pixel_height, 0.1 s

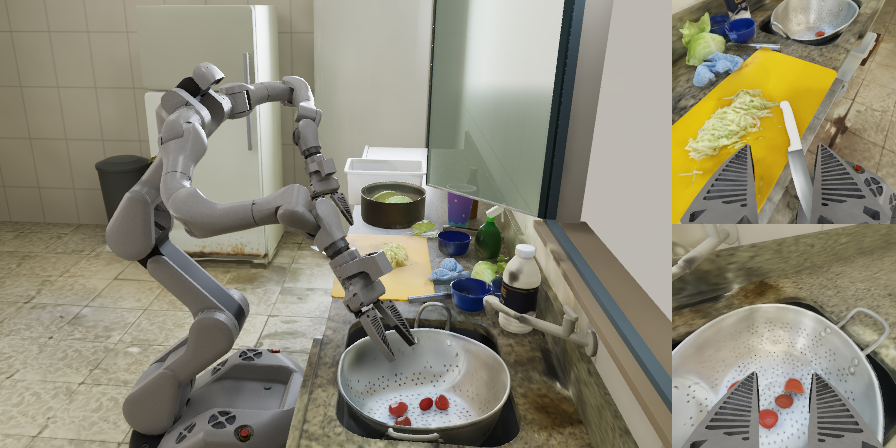R 139 692 1116, 53 74 -42, -61 0 -79, 69. L 6 655 1784, 33 79 -52, -89 7 -46, 86. Camera 920, 0 34 94, 100 0 0

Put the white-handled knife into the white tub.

R400347227500500500501 L333228260495495503501
